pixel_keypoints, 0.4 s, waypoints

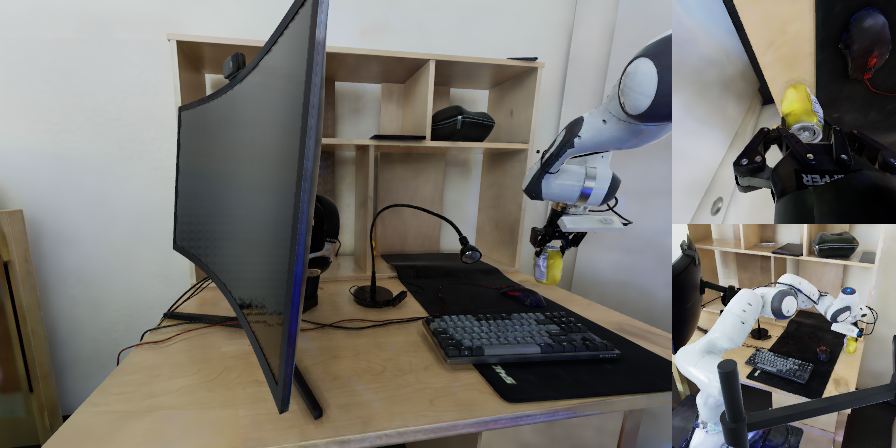R 687 98 863, 7 86 51, -99 -1 15, 62. Camera 362, 1 -99 -17

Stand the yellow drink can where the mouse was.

R800514249791574271760571269
